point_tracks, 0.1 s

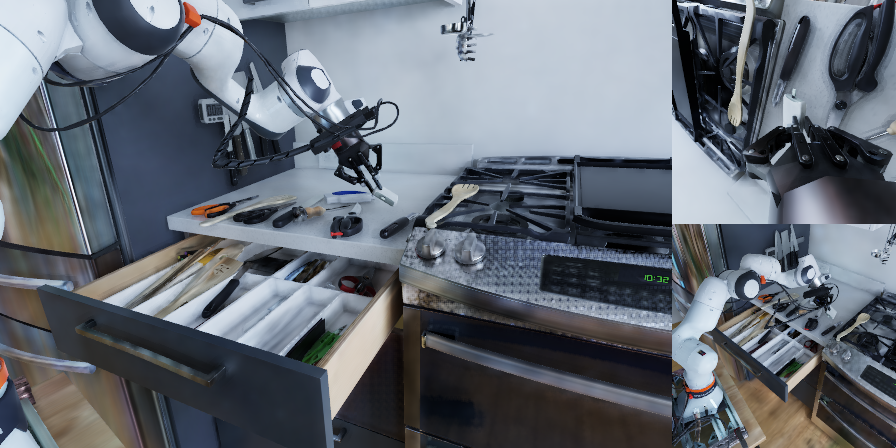R 94 -89 984, 54 81 21, -83 48 29, 16. Camera 318, -6 -94 -33
0: (348.2, 144.3, 0.959)
1: (381.5, 183.2, 0.979)
2: (368.6, 190.8, 0.989)

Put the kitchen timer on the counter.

0: (350.6, 152.9, 0.972)
1: (380.9, 192.3, 0.995)
2: (373.8, 196.6, 1.001)
